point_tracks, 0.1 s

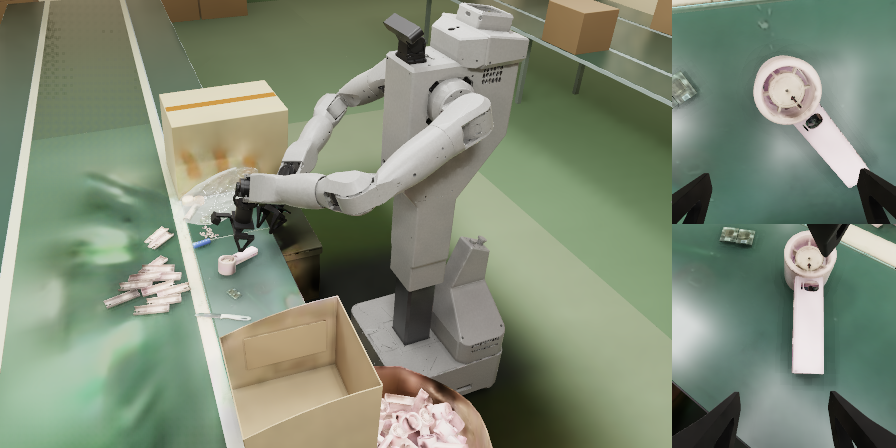R -254 14 2116, -42 90 -9, -81 -33 49, 55. L -329 59 2009, -22 83 51, -24 -55 80, 89. Base. Camera 1307, 0 -83 -56
0: (279.4, 197.7, 2.126)
1: (273.0, 231.4, 2.098)
2: (257.2, 224.4, 2.134)
10: (244.2, 211.6, 1.948)
11: (237.6, 232.3, 2.053)
12: (241.1, 250.9, 1.966)
base: (0.000, 0.000, 0.000)

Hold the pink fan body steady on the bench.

0: (279.4, 197.8, 2.127)
1: (273.1, 231.5, 2.098)
2: (257.1, 224.4, 2.135)
10: (244.2, 211.7, 1.948)
11: (237.5, 232.3, 2.053)
12: (241.1, 250.9, 1.966)
base: (0.010, -0.001, 0.000)
